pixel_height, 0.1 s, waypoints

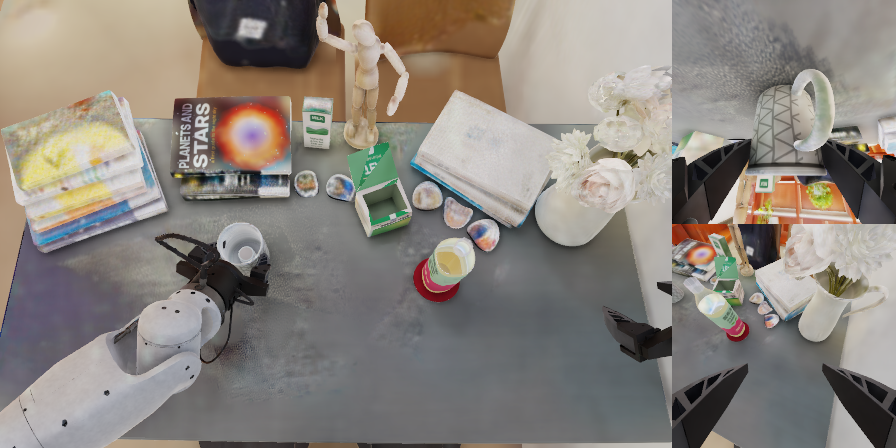R 415 641 113, -22 81 54, 92 0 38, 89. L -162 801 234, 18 71 68, -97 0 26, 77. Camera 866, 0 94 34, 100 -1 0

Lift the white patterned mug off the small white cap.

L246247075500491491483
